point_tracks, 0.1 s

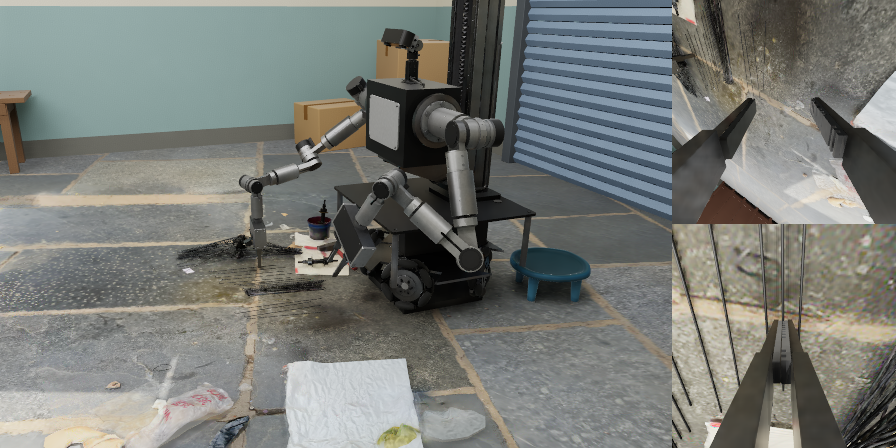R -292 154 2259, 0 94 35, -25 -34 91, 1. L -8 118 1666, -41 67 63, 31 74 -59, 46. Camera 937, 0 -94 -34
0: (258.1, 235.1, 2.216)
1: (259.8, 265.4, 2.249)
2: (259.1, 263.2, 2.268)
10: (351.0, 238.3, 1.591)
11: (336.7, 275.4, 1.646)
12: (329.5, 256.9, 1.686)

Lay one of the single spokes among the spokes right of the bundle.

0: (258.1, 235.1, 2.216)
1: (259.8, 265.3, 2.249)
2: (259.1, 263.2, 2.268)
10: (351.4, 238.2, 1.593)
11: (337.1, 275.3, 1.648)
12: (329.9, 256.6, 1.688)
